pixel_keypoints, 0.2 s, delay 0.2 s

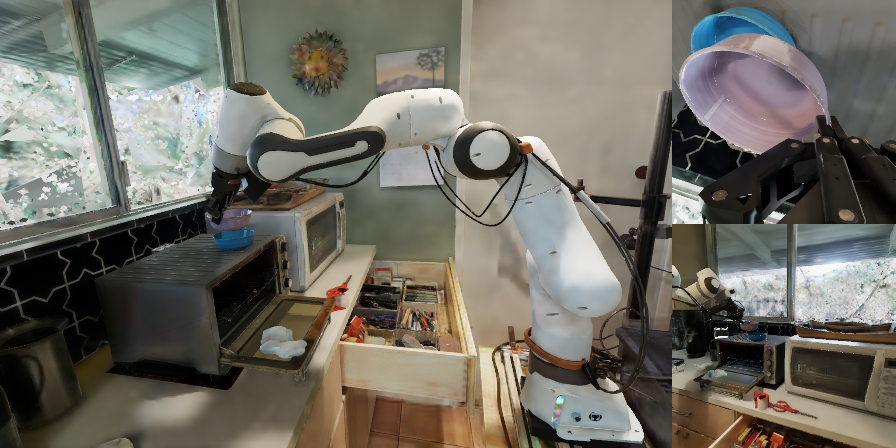R -300 -14 844, -38 72 58, -25 52 -82, 4. Camera 757, -5 -97 -23

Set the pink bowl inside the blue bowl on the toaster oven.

R389435537384488533381492541
